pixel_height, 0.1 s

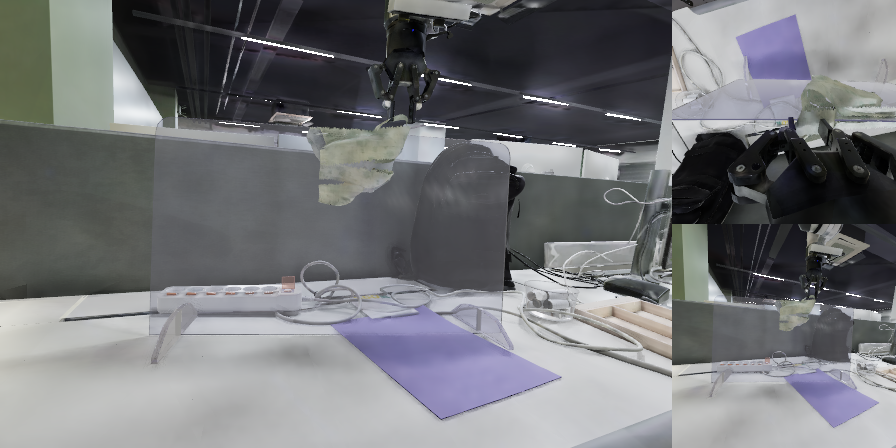R 121 -152 669, 1 100 0, -99 1 -14, 39. Camera 282, 1 10 100, 100 -5 0

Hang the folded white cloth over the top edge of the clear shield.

R402117434499500501501
